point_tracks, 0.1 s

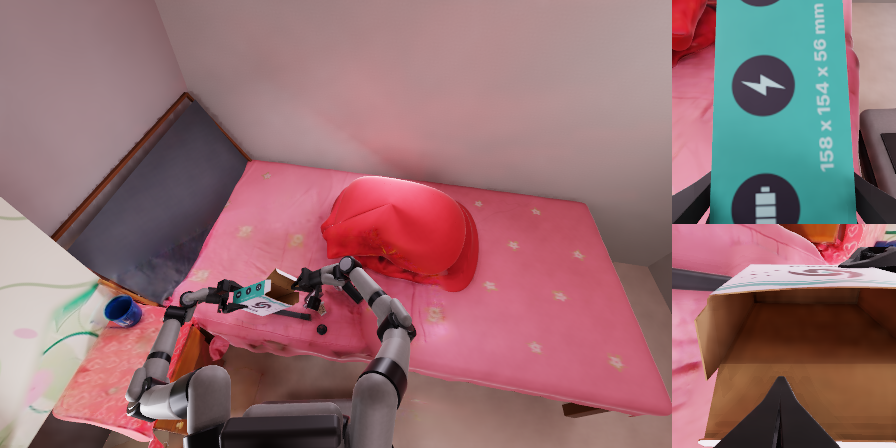R -156 231 1139, -83 36 42, -55 -44 -71, 0. L -331 274 1136, 92 18 35, 5 83 -56, 57. Camera 1214, 2 -62 -79
0: (320.2, 277.3, 1.089)
1: (295.4, 287.6, 1.146)
2: (291.9, 286.0, 1.132)
10: (211.2, 295.3, 1.094)
11: (244.7, 308.8, 1.115)
12: (247.0, 288.7, 1.158)

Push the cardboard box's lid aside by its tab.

0: (318.7, 275.3, 1.093)
1: (294.1, 285.6, 1.150)
2: (290.6, 284.0, 1.136)
10: (211.2, 295.3, 1.094)
11: (244.8, 308.2, 1.116)
12: (247.0, 289.2, 1.156)
